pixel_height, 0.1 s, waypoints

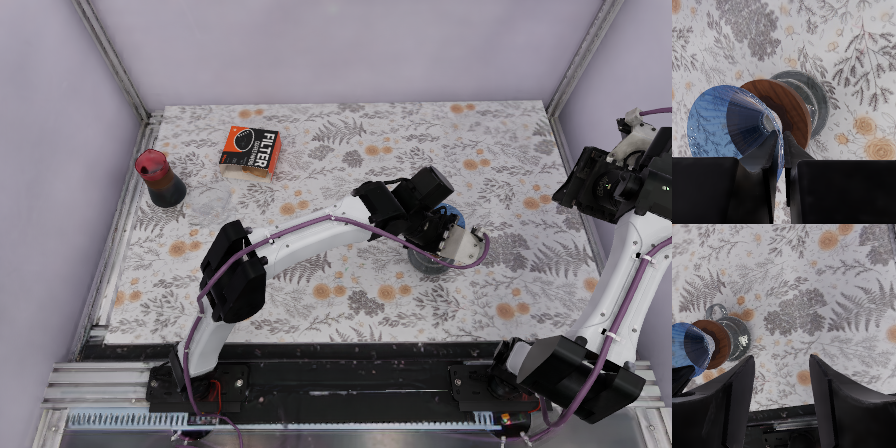R 404 664 440, 0 71 70, 94 24 -24, 47. L 191 796 426, 67 74 4, -40 40 -83, 5. Camera 953, -1 86 51, 100 2 0

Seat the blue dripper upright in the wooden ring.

R571199288500501499499 L439242156500501499495
